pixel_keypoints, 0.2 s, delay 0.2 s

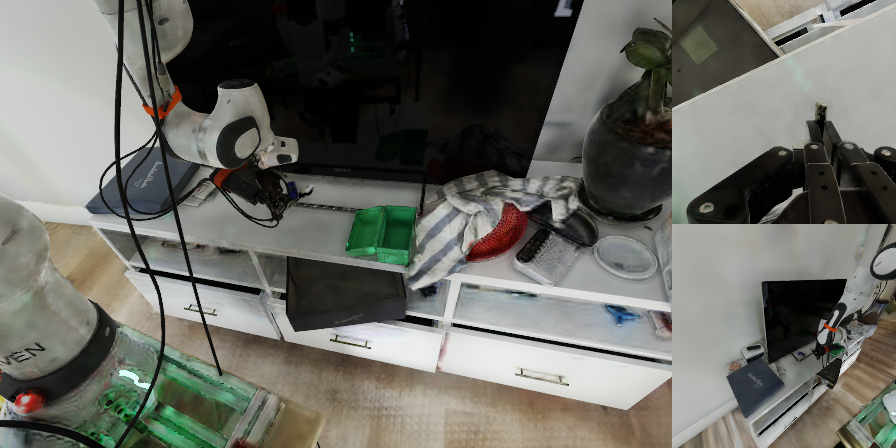R -151 -23 931, 10 71 70, -76 -40 51, 7. Camera 702, -11 -69 -72

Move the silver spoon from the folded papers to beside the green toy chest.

R451436473461496476457490473
